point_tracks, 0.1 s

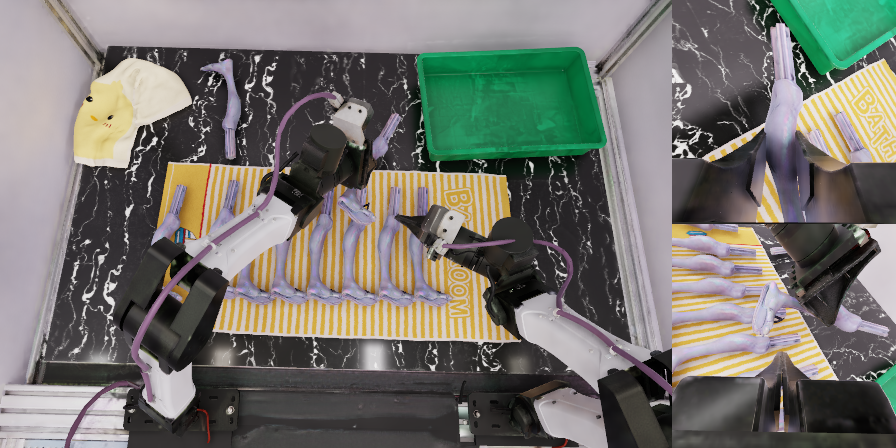R 115 -9 814, -85 -43 29, 45 -89 -1, 0. L 57 -123 891, 57 -48 66, 82 41 -40, 26. Camera 911, 1 -31 -95
0: (466.3, 249.7, 0.779)
1: (399.3, 223.9, 0.814)
2: (404.5, 213.6, 0.814)
10: (329.6, 186.4, 0.811)
11: (376.4, 163.7, 0.881)
12: (355.9, 155.1, 0.900)

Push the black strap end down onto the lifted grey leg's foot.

0: (458.3, 244.0, 0.775)
1: (390.8, 218.4, 0.806)
2: (395.9, 208.0, 0.806)
10: (330.0, 192.0, 0.788)
11: (375.3, 164.7, 0.857)
12: (366.4, 160.9, 0.866)
